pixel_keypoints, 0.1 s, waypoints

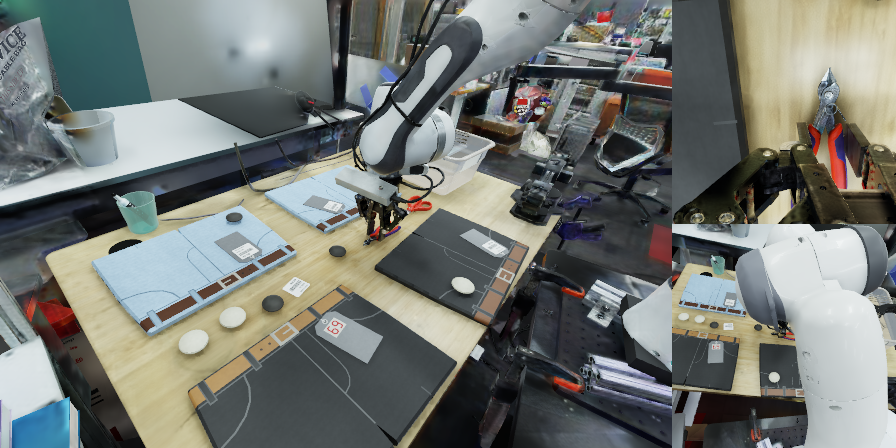R 100 22 801, -4 84 55, -73 -40 56, 30. Camera 481, 7 -83 -56

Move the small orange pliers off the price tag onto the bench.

R542446506537513517531507496
